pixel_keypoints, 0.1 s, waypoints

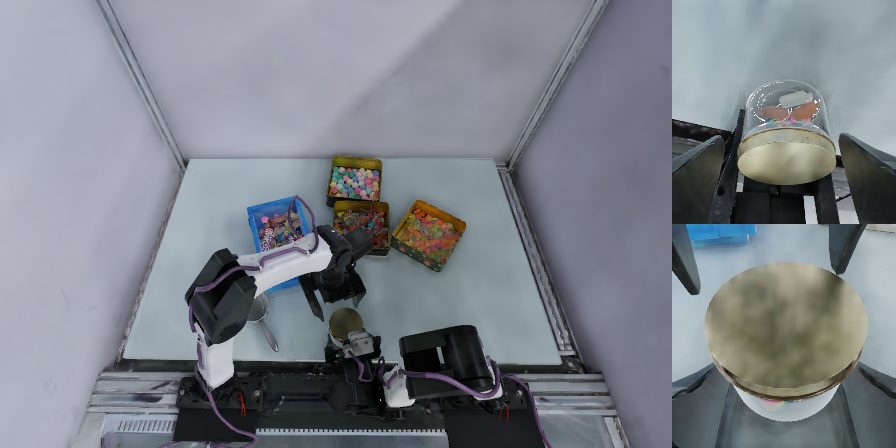R 27 280 932, -21 -74 64, 98 -17 13, 81. L 4 210 918, -1 57 82, 91 -33 24, 84. Camera 951, 0 -56 -83

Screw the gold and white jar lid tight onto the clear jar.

R523735501494670503527658499 L505604494523622493485646496
